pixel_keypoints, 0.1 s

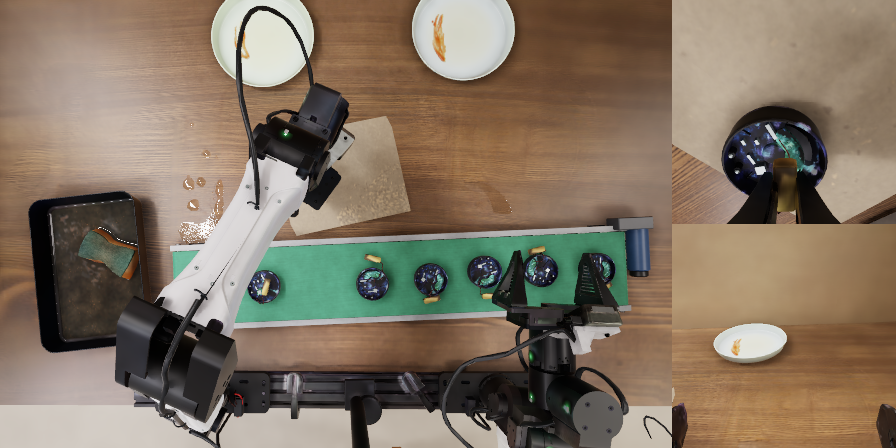R 298 50 562, 4 -100 6, 100 4 1, 94. L -49 -72 702, 0 2 100, 81 58 -1, 9. Camera 749, 0 -1 -100

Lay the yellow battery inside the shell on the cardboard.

R713685500 L462422522474441518463433518
